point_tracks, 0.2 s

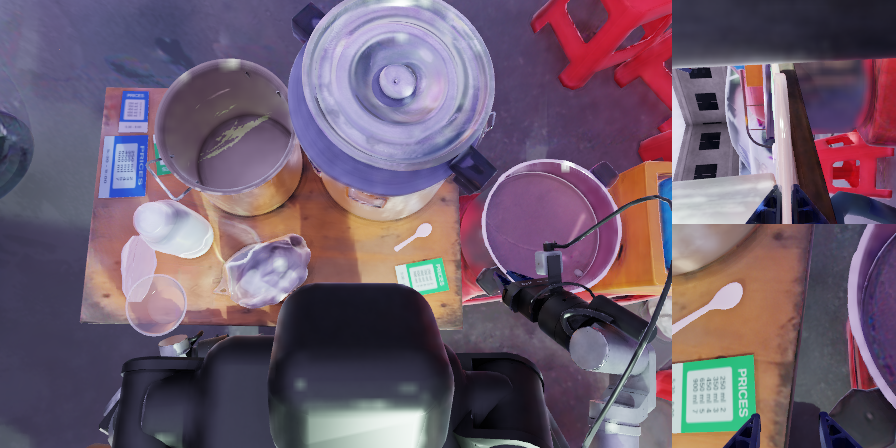R 354 105 987, -31 -40 86, 95 -9 30, 31. L -92 269 1112, 98 -16 11, -8 19 98, 7. Camera 1151, 0 -18 -98
0: (542.5, 305.2, 0.883)
1: (493.3, 275.2, 0.979)
2: (513.5, 272.4, 0.994)
10: (247.0, 346.4, 1.098)
11: (297.5, 336.6, 1.125)
12: (297.6, 337.1, 1.099)

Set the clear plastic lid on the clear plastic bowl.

0: (542.5, 305.3, 0.883)
1: (493.0, 275.3, 0.979)
2: (513.8, 272.4, 0.994)
10: (242.7, 354.2, 1.072)
11: (293.8, 339.7, 1.089)
12: (293.4, 341.6, 1.069)
